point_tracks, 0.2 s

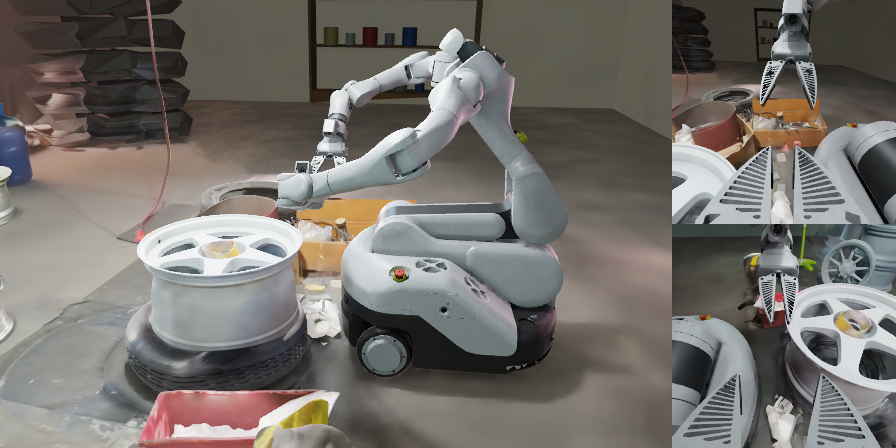R -36 -133 1965, -16 89 -43, -97 -8 22, 99. L -67 -71 1835, 15 5 99, 99 2 -15, 27. Camera 1073, 0 -94 -34
0: (331.1, 153.9, 2.016)
1: (342.5, 185.2, 1.952)
2: (307.8, 183.0, 1.978)
10: (306.9, 197.5, 1.717)
11: (322.1, 201.1, 1.831)
12: (307.1, 200.9, 1.839)

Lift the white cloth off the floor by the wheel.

0: (331.1, 153.9, 2.017)
1: (342.7, 185.3, 1.952)
2: (307.5, 183.0, 1.978)
10: (307.0, 197.5, 1.717)
11: (320.2, 201.2, 1.832)
12: (309.1, 201.0, 1.838)
